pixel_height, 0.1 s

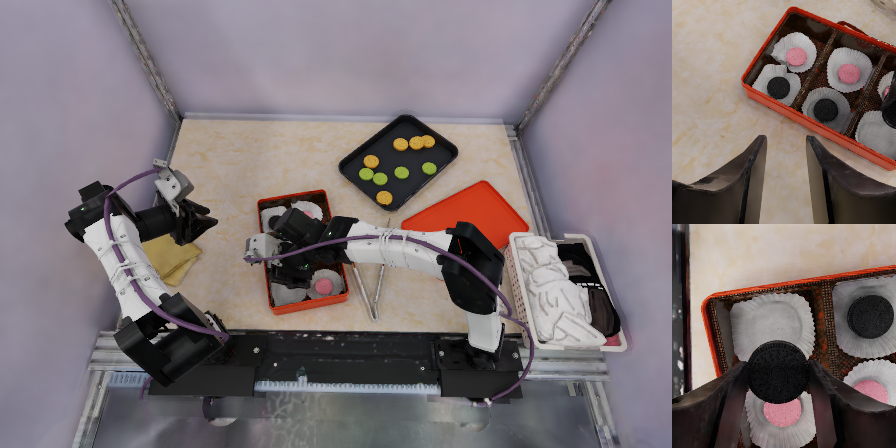R -100 832 309, -60 80 -5, -6 2 100, 45. L -264 680 390, 70 38 60, 65 1 -76, 29. Camera 932, 1 88 48, 100 -1 0

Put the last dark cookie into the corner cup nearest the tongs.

R287276100501500501490 L208215253500500500501
